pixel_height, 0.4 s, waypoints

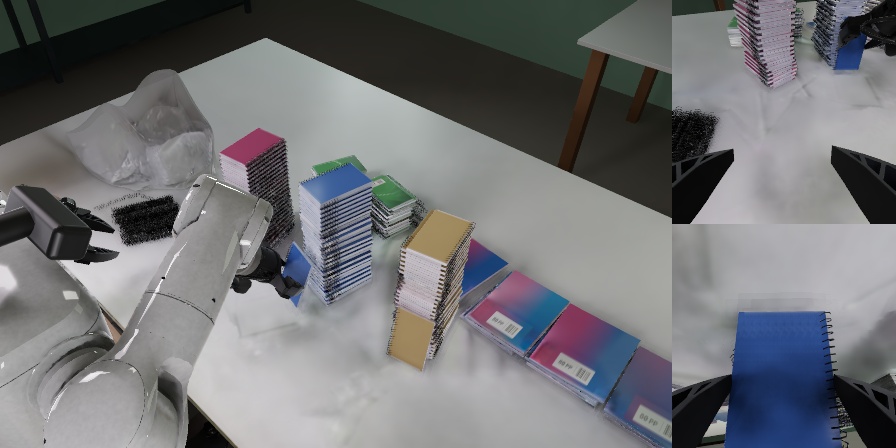R -101 942 901, 49 77 41, -54 -10 83, 79. L -501 884 942, 75 58 31, 38 0 -93, 90. Camera 1038, 0 66 75, 100 1 0

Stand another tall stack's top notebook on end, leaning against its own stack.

R300274083494498495497
